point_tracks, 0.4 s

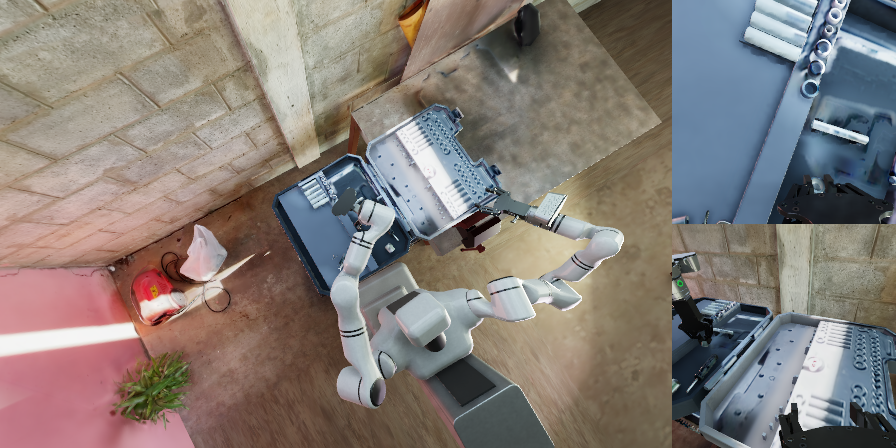R 502 -88 937, -66 -40 64, 60 -79 12, 62. L 99 -21 1046, 0 3 100, 62 -79 2, 19. Camera 1086, 0 -12 -99
0: (522.7, 211.2, 0.860)
1: (477.7, 207.6, 0.932)
2: (490.6, 188.7, 0.942)
10: (365.5, 216.8, 0.926)
11: (365.4, 214.4, 1.046)
12: (359.1, 222.6, 1.045)

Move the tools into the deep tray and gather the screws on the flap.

10: (365.0, 217.3, 0.936)
11: (366.2, 213.4, 1.057)
12: (357.5, 224.5, 1.056)
